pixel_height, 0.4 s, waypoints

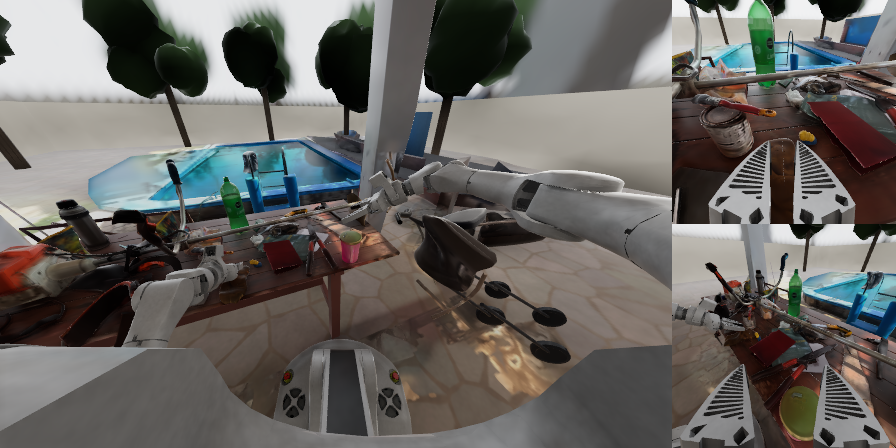R 53 358 702, -79 54 27, 33 0 95, 119. L -426 548 597, -16 55 82, 98 0 20, 39. Base. Camera 634, 0 50 86, 100 0 0

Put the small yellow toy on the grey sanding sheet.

R349214276500500500501 L244263080499507499511 B500500500
